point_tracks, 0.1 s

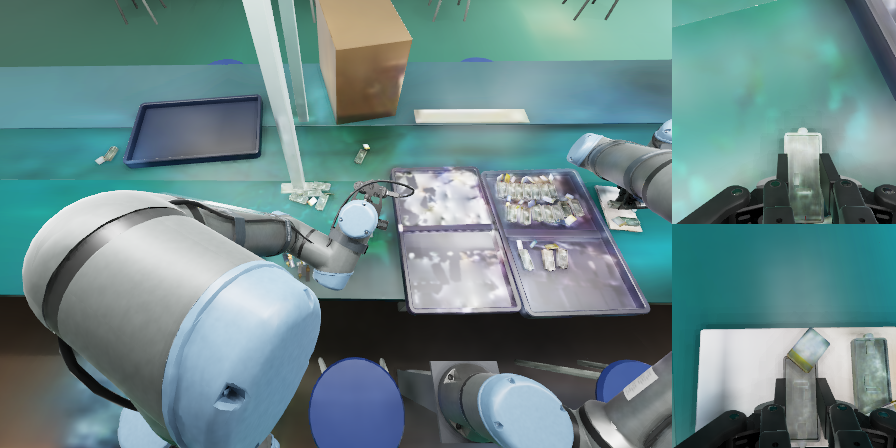R 889 -65 844, 40 46 79, -13 89 -44, 22. L 90 -13 834, 16 -1 99, 95 26 -15, 23. Camera 766, -1 -45 -89
0: (641.4, 180.4, 0.749)
1: (620.2, 197.3, 0.854)
2: (624.7, 208.9, 0.835)
10: (363.2, 219.7, 0.716)
11: (372.3, 221.6, 0.831)
12: (358.7, 217.9, 0.837)

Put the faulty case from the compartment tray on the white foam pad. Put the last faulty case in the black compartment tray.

0: (639.8, 181.1, 0.752)
1: (618.0, 195.7, 0.860)
2: (624.2, 211.6, 0.835)
10: (362.8, 221.1, 0.719)
11: (374.3, 223.5, 0.833)
12: (356.0, 218.5, 0.841)
